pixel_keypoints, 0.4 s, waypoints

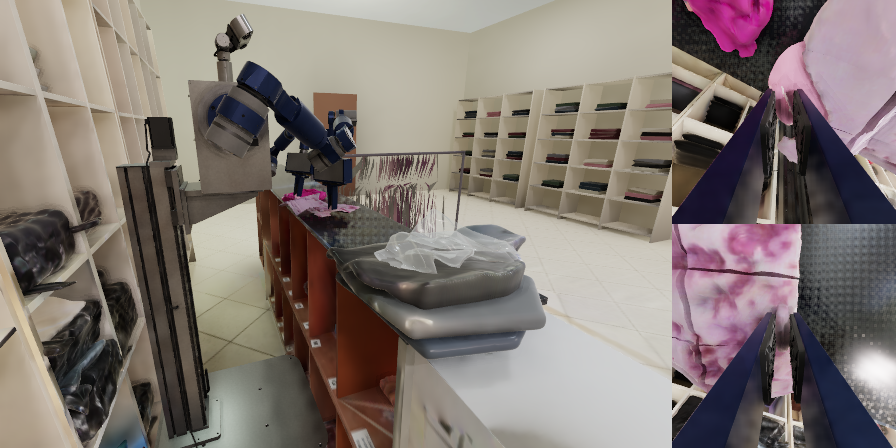R -12 -69 1168, 2 96 27, 73 17 -66, 9. L -167 -135 1386, -15 99 7, 79 17 -59, 12. Camera 320, 0 -96 -28

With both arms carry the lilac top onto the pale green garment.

R498407470497457469500458474 L470399475468442477464441472
